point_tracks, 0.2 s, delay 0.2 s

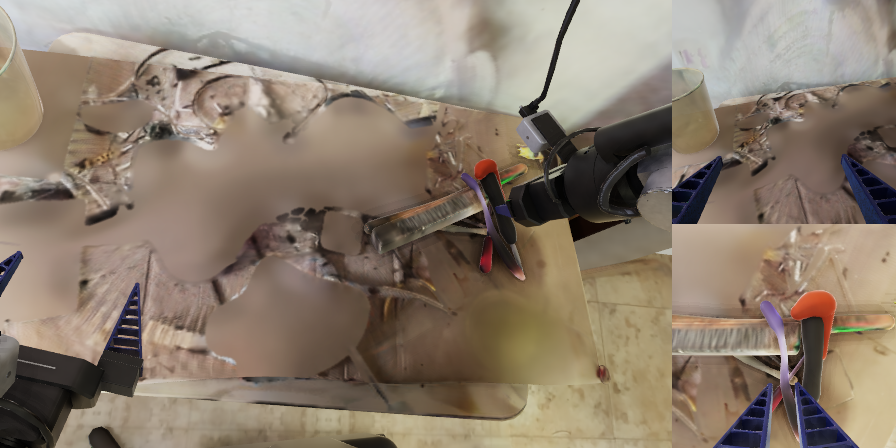R 248 -27 731, -35 5 93, 86 -37 34, 21. L -237 48 455, 13 -79 60, 94 29 17, 103. Camera 694, 24 -30 -92
0: (571.2, 197.2, 0.618)
1: (495.6, 210.2, 0.724)
2: (516.4, 200.3, 0.738)
10: (5.8, 410.8, 0.383)
11: (144.2, 295.3, 0.466)
12: (4.3, 258.3, 0.445)

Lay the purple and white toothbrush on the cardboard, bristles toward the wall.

0: (550.9, 209.3, 0.657)
1: (482.2, 220.6, 0.762)
2: (501.9, 211.1, 0.776)
